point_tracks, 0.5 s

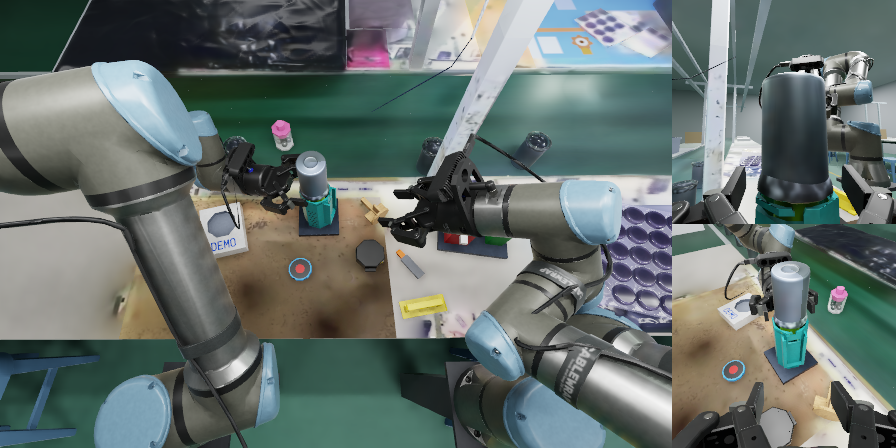R 105 -30 594, -67 -7 74, 49 -79 36, 64. L -49 -85 684, 92 13 -38, -29 87 -40, 88. Camera 749, -1 -41 -91
0: (449.9, 210.5, 0.505)
1: (381.2, 225.5, 0.579)
2: (400.2, 191.3, 0.610)
10: (268.2, 181.2, 0.730)
11: (305.7, 206.2, 0.662)
12: (321.3, 165.9, 0.705)

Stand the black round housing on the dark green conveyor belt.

0: (449.9, 210.6, 0.505)
1: (381.2, 225.6, 0.579)
2: (400.1, 191.4, 0.610)
10: (266.8, 177.2, 0.712)
11: (306.4, 191.2, 0.644)
12: (316.5, 165.2, 0.671)
